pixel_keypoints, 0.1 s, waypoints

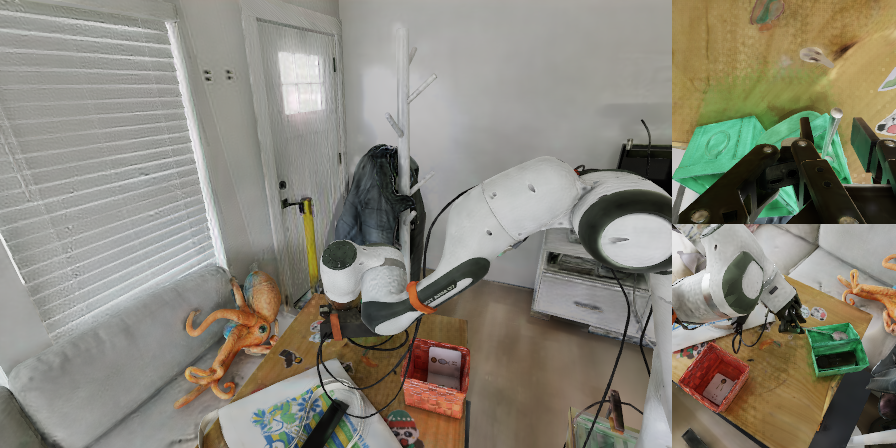R 31 270 897, 7 62 78, -100 7 3, 34. Camera 635, -6 -93 -37

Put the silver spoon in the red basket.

R510619501515646502507647500
